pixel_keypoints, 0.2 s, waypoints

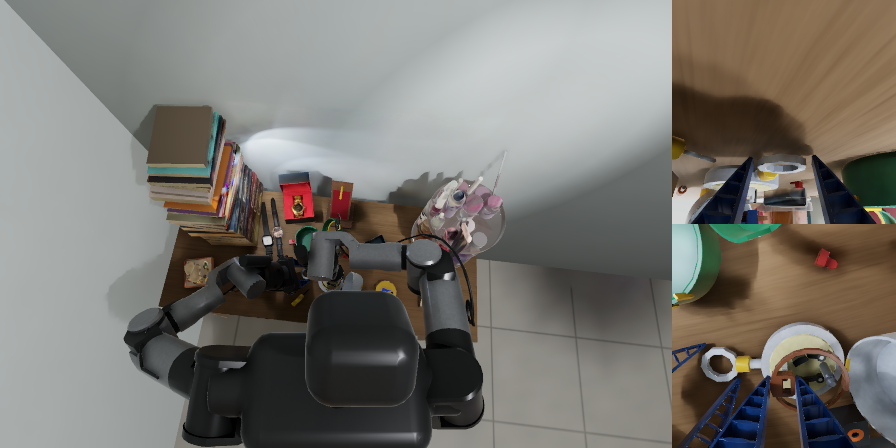R -38 177 1191, 0 32 95, 95 28 -9, 21. L -106 170 1231, 53 11 84, -31 -90 31, 49. Camera 1239, 1 -32 -95

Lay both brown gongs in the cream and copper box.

R489567466487576470496580469 L445574493465555497472594490
